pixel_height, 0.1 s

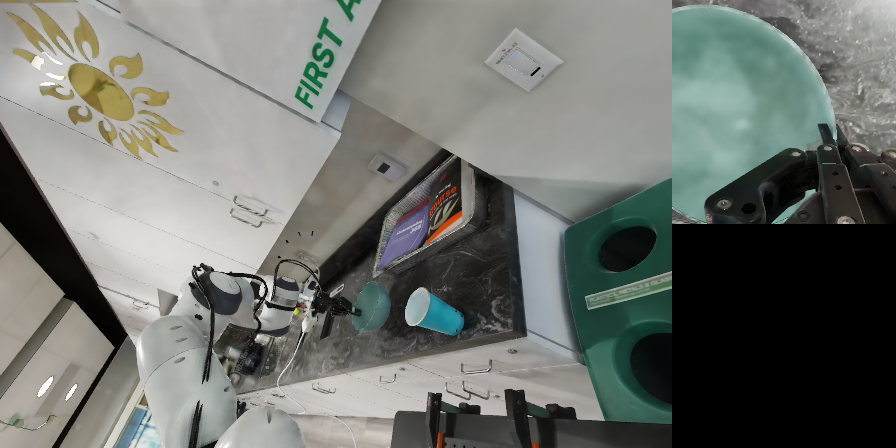R -668 437 890, 16 99 -5, -88 17 45, 3. Camera 737, -39 21 90, 47 88 0

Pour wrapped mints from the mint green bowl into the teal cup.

R368316255495500497497
